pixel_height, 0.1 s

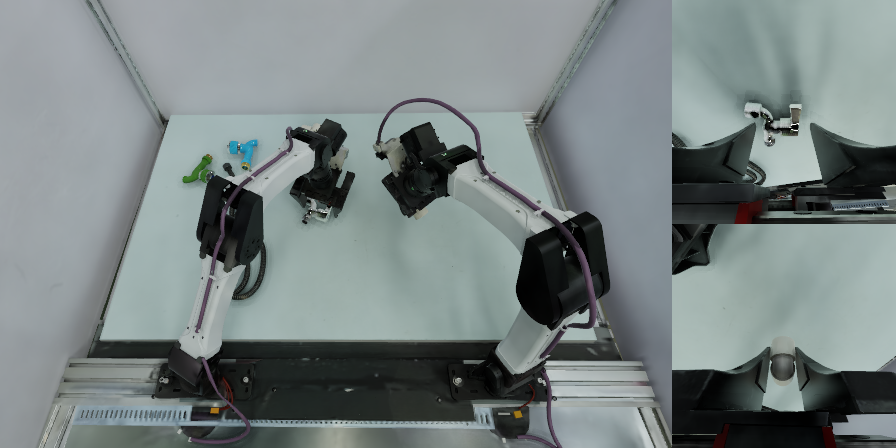R 157 737 492, -19 89 42, 79 -12 60, 38. L -58 820 545, 8 98 20, 93 0 -36, 85. Camera 853, -2 86 51, 100 2 0

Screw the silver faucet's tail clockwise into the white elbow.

R410205116500500500462 L319211018497500504501
